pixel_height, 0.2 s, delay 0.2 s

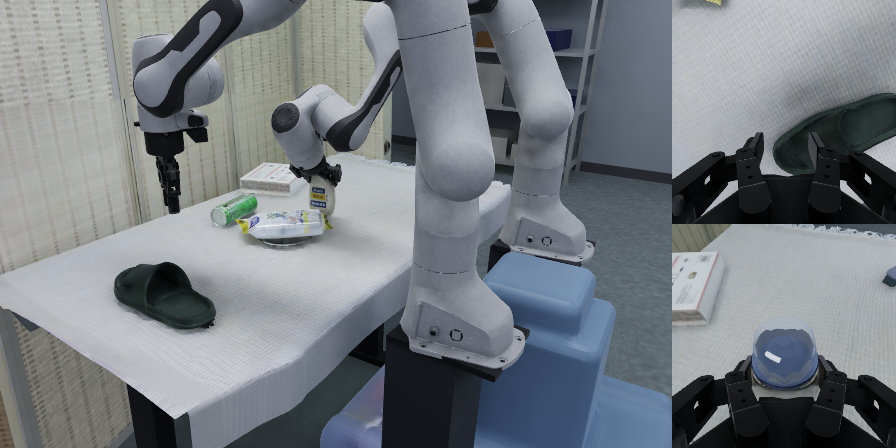R -34 459 1459, 23 67 71, 95 0 -31, 56. L -343 396 1109, 0 100 0, 42 0 -91, 45. Camera 573, 0 37 93, 100 0 0

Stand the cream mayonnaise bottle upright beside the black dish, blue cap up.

R320184104505500501460 L171202177500500500500
